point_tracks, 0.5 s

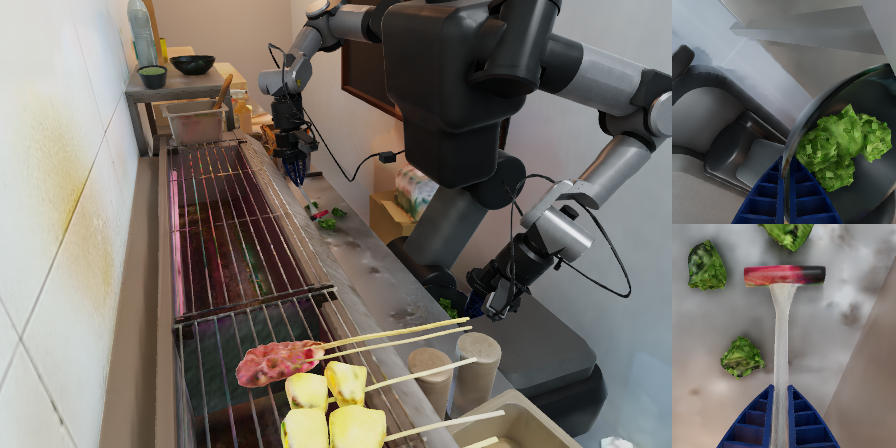R -113 -126 1246, 13 93 35, -78 31 -55, 9. L 305 204 959, -41 71 58, -83 -55 7, 3. Camera 583, -1 -88 -48
0: (291.3, 141.4, 1.204)
1: (302.1, 180.4, 1.254)
2: (293.9, 182.9, 1.238)
10: (502.9, 280.2, 0.890)
11: (464.9, 310.3, 0.960)
12: (473.6, 316.0, 0.958)

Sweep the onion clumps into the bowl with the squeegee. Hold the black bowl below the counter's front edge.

0: (308.0, 150.3, 1.173)
1: (318.5, 191.1, 1.210)
2: (312.6, 192.7, 1.200)
10: (503.0, 280.2, 0.890)
11: (465.6, 310.6, 0.960)
12: (473.1, 315.6, 0.959)
